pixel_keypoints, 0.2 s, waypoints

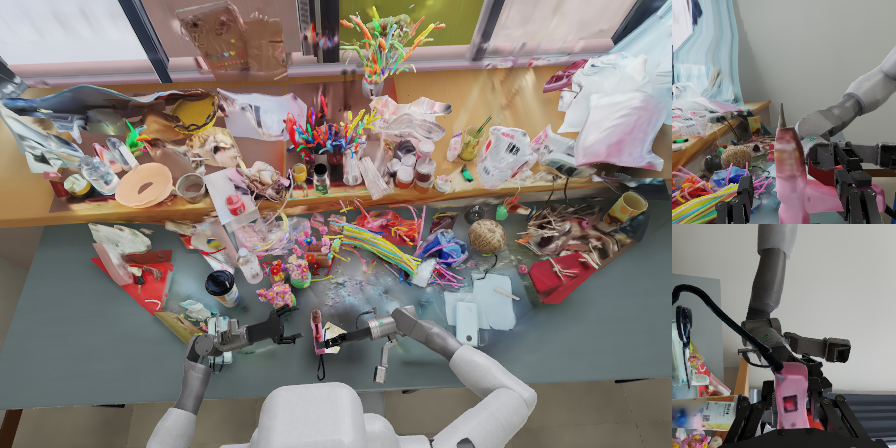R -39 333 1050, -96 21 -19, 10 -39 -92, 28. L -107 264 1038, 94 -30 -15, 20 87 -45, 67. Camera 1323, 0 -46 -89

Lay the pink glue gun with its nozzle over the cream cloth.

R527664499486683487486681512 L425658498468664500464621496
